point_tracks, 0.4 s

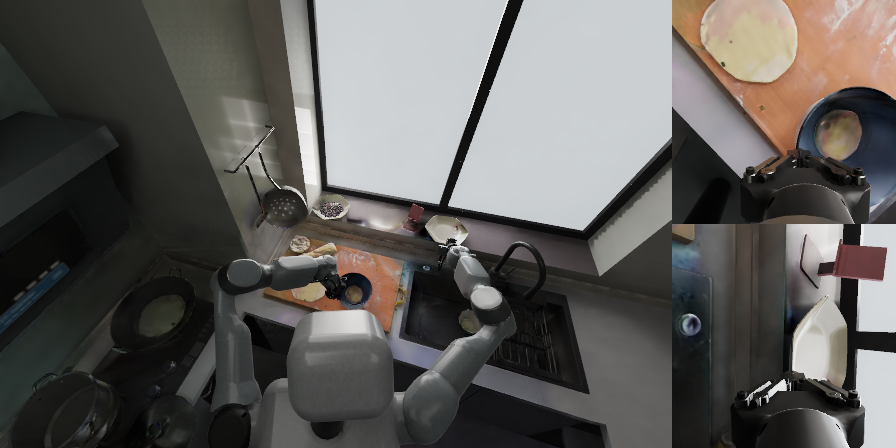R 563 100 1434, 21 -12 97, 14 -98 -15, 3. L 16 337 1269, 17 59 79, 82 -53 21, 4. Camera 1499, -3 -67 -74
0: (451.2, 248.5, 1.317)
1: (446.4, 245.9, 1.435)
2: (447.3, 241.4, 1.432)
10: (334.9, 288.0, 1.174)
11: (341.8, 297.4, 1.272)
12: (337.5, 300.5, 1.267)

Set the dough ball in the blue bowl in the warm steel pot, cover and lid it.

0: (452.0, 251.1, 1.276)
1: (446.3, 247.5, 1.394)
2: (447.0, 243.5, 1.391)
10: (327.0, 288.5, 1.113)
11: (334.7, 298.5, 1.210)
12: (330.9, 301.3, 1.206)
